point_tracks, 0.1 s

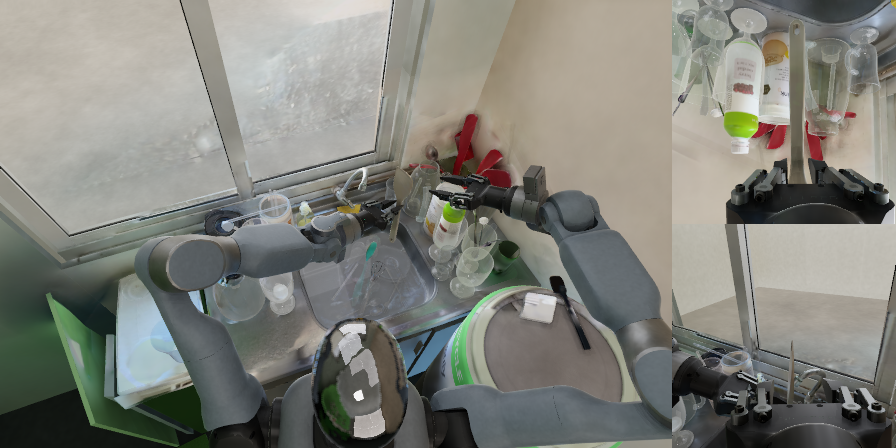R 253 -96 979, -74 -25 63, 62 -63 47, 52. L 172 -55 1109, 72 -33 61, -68 -55 49, 24. Camera 1168, 1 -57 -82
0: (485.5, 195.3, 0.904)
1: (430.9, 194.0, 0.962)
2: (445.5, 176.8, 0.996)
10: (369.1, 218.3, 1.035)
11: (391.7, 200.3, 1.119)
12: (403.4, 208.6, 1.098)

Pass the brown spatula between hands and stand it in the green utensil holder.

0: (485.4, 195.2, 0.903)
1: (431.0, 193.7, 0.962)
2: (445.3, 176.9, 0.996)
10: (371.6, 215.9, 1.037)
11: (398.6, 199.0, 1.110)
12: (403.8, 203.1, 1.100)
